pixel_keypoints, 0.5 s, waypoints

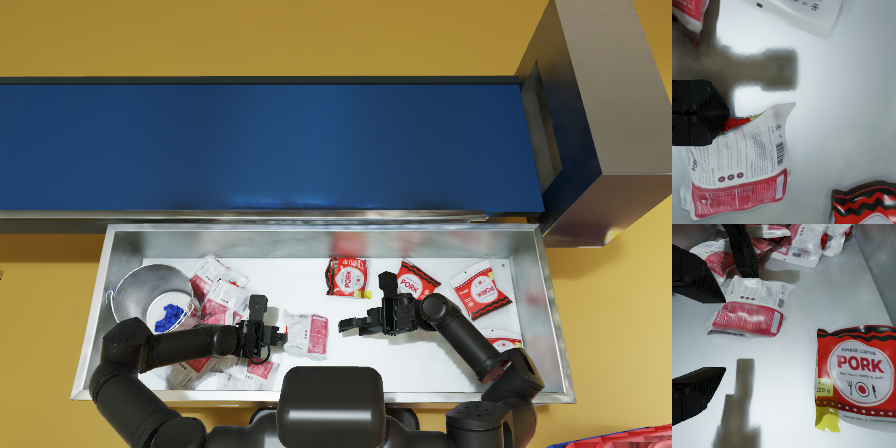R 42 320 1417, -60 36 72, 80 24 55, 74. L -174 356 1476, 22 27 94, 97 2 -23, 0. Camera 1510, -1 -43 -90

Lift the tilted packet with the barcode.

R529659503487662494513670502 L437658463452661467446660467
